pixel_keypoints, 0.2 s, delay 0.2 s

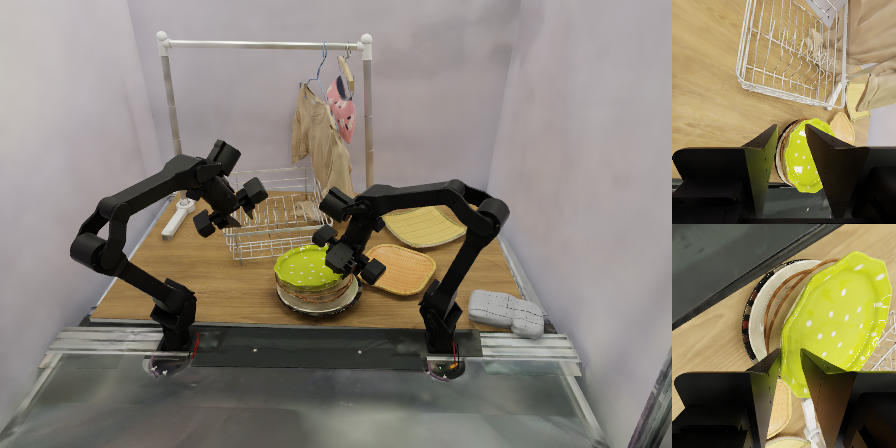R 11 121 1195, -28 70 65, -79 -56 27, 23. L -231 -9 1212, 31 43 85, 84 -54 -3, 32. Camera 822, 0 -85 -52

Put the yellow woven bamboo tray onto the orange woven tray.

R524507482517568482501549485 L385461500419485500400504500
